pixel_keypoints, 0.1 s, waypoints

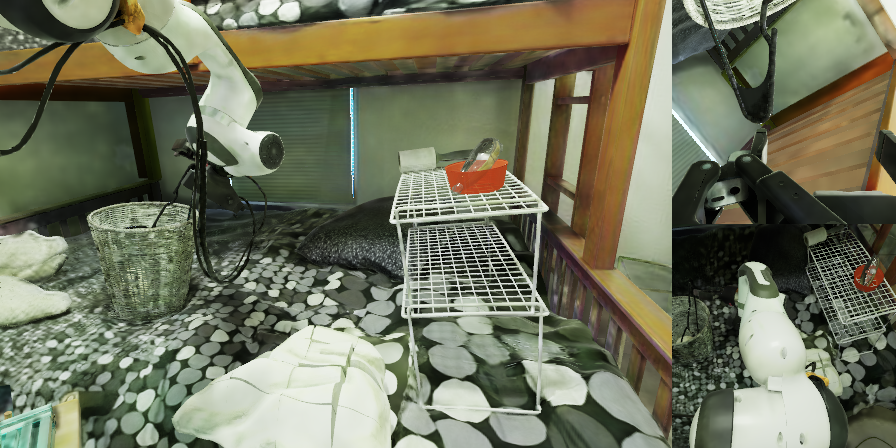R -367 -159 965, -72 -6 69, -61 -41 -68, 80. Camera 544, -4 -95 -30

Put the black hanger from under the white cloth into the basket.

done
